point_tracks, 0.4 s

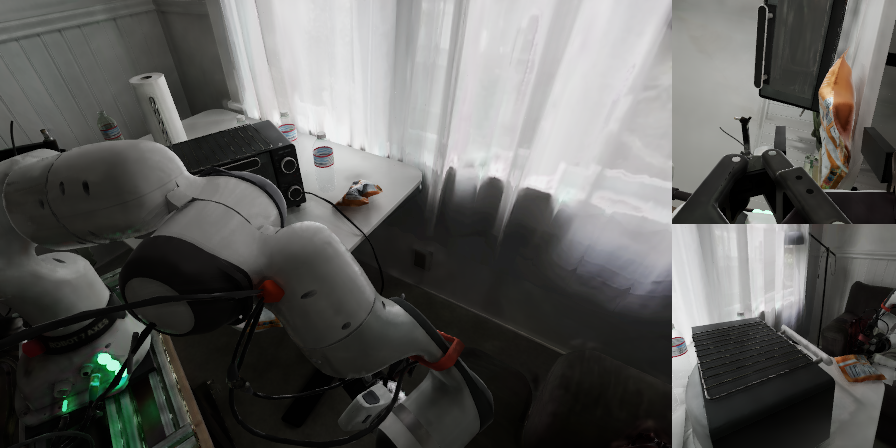R -38 197 717, -61 -60 52, 8 61 79, 59. Camera 640, -7 -77 -63
0: (354.7, 369.4, 0.655)
1: (314.7, 313.2, 0.686)
2: (319.4, 328.4, 0.748)

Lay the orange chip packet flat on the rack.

0: (357.5, 381.8, 0.670)
1: (315.3, 328.7, 0.688)
2: (319.2, 338.6, 0.754)
